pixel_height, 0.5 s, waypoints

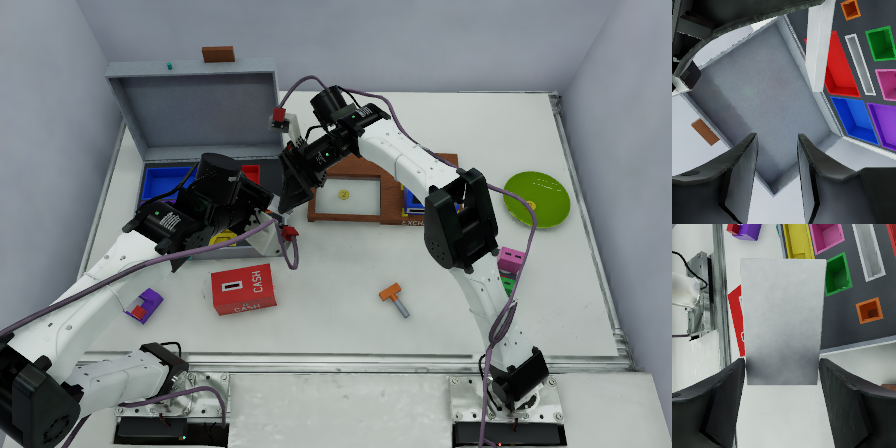R -97 818 515, -83 49 -27, 11 61 78, 59. L -174 726 487, 27 68 68, -45 71 -53, 31. Camera 976, 0 87 49, 100 0 0

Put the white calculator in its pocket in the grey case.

R281196174498497507488 L241193227496502501499
